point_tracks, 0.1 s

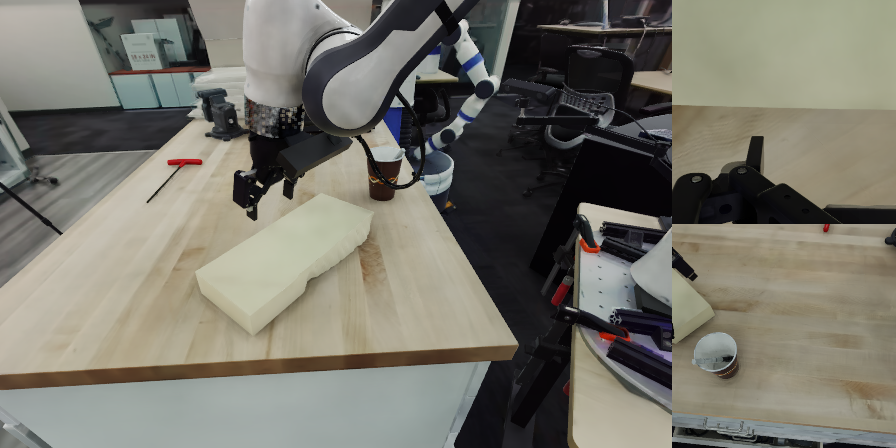R -124 -32 596, -17 72 68, -60 47 -65, 87. Camera 377, -2 -83 -56
0: (273.1, 152.4, 0.515)
1: (290.5, 195.9, 0.631)
2: (248.8, 220.3, 0.561)

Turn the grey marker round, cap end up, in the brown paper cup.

0: (288.9, 121.8, 0.525)
1: (308.1, 173.1, 0.635)
2: (269.6, 194.7, 0.564)
